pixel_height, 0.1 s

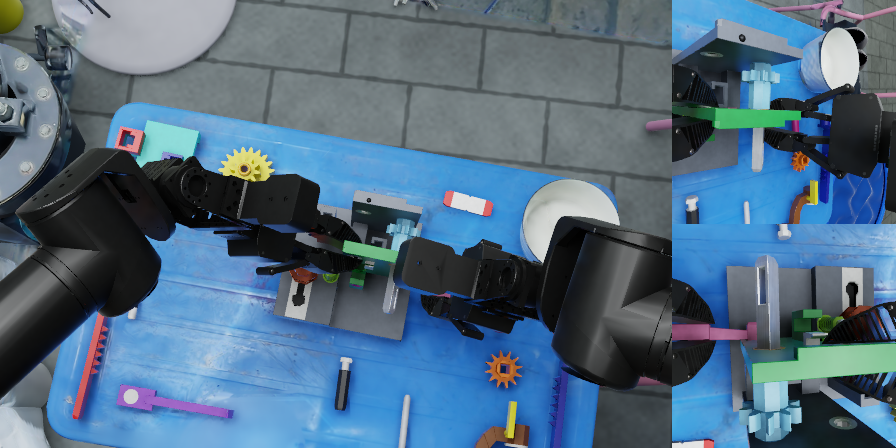R 117 1050 141, -35 93 11, 22 -3 98, 14. L 13 998 176, 72 67 -15, -20 0 -98, 8. Camera 1089, 0 98 21, 100 0 0

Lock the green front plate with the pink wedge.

R434290039500499501486 L347254091500500500492
